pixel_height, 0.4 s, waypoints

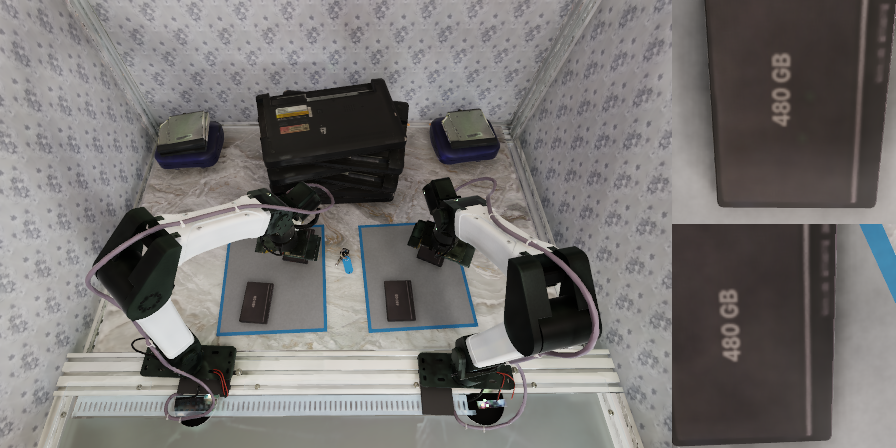R 249 799 383, 13 98 16, 90 -5 -42, 92. L -118 797 385, 2 99 16, 99 1 -16, 93. Camera 853, -1 87 50, 100 1 0

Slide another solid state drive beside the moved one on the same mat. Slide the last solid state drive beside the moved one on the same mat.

R438240056505498504501 L296240057507502499501
